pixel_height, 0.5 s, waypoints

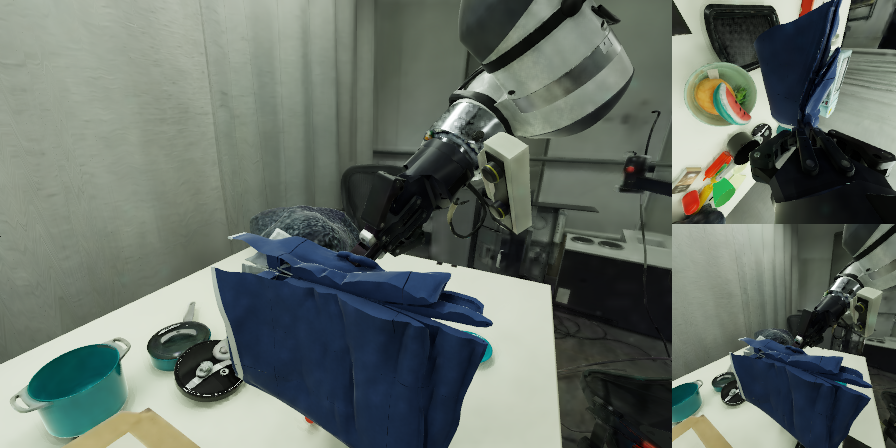R 28 160 346, -67 63 -38, -43 -76 -49, 9. Camera 449, 0 32 95, 100 1 0

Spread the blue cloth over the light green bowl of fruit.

R382288230493503506491
